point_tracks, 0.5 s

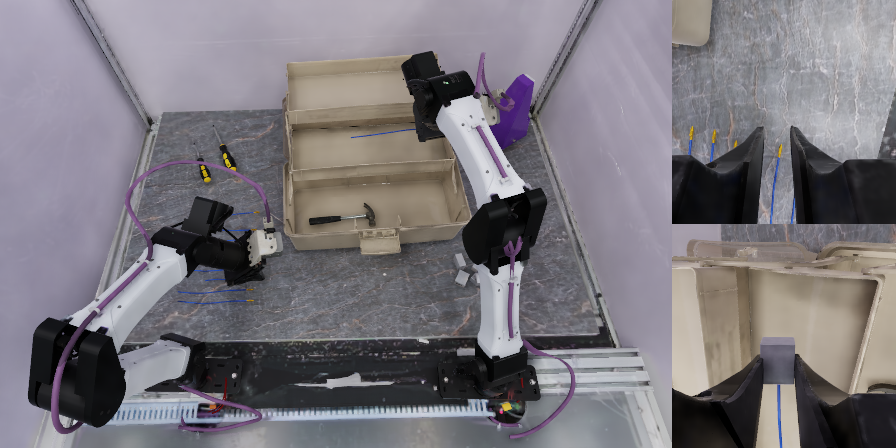R 211 -216 945, 41 -5 91, 11 99 1, 24. L -163 103 925, 67 24 71, 19 86 -47, 18. Camera 943, -2 -50 -86
0: (418.3, 117.4, 0.836)
1: (430.1, 116.8, 0.945)
2: (432.2, 136.6, 0.946)
10: (212.9, 261.6, 0.840)
11: (262.0, 279.4, 0.916)
12: (260.2, 263.4, 0.934)

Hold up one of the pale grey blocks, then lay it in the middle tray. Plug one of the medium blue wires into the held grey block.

0: (414.3, 122.7, 0.895)
1: (428.5, 133.1, 1.003)
2: (429.2, 141.4, 1.001)
10: (193.6, 281.1, 0.848)
11: (239.9, 301.5, 0.927)
12: (240.5, 285.3, 0.944)
